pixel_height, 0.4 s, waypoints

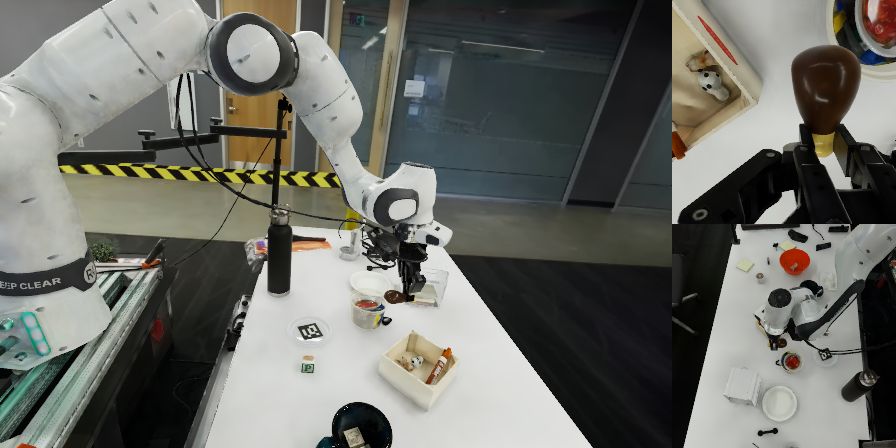R 242 483 726, 12 99 -1, -18 3 98, 22. Camera 615, 4 38 92, 99 -10 0

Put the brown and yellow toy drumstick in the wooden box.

R428333129507559506478
